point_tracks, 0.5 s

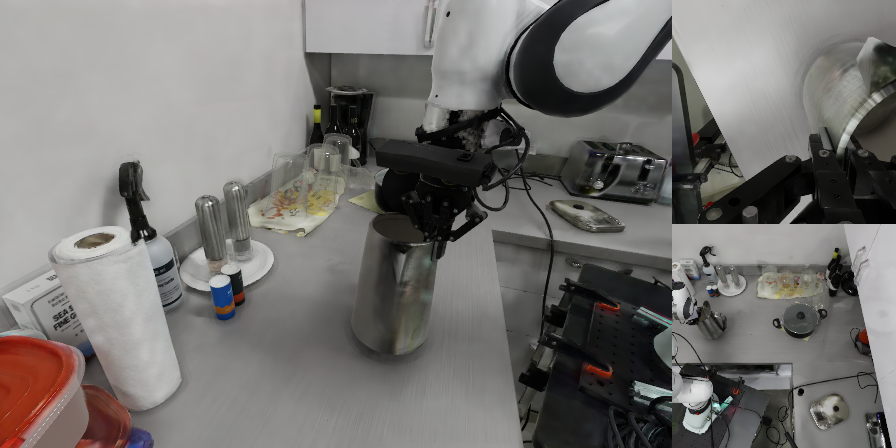R 151 44 507, -4 91 41, -75 -30 59, 8. Camera 501, 2 -88 -47
0: (447.2, 177.2, 0.458)
1: (441.6, 255.3, 0.499)
2: (425.1, 249.0, 0.515)

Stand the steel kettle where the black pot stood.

0: (448.8, 181.7, 0.460)
1: (440.8, 258.1, 0.503)
2: (428.9, 253.5, 0.515)
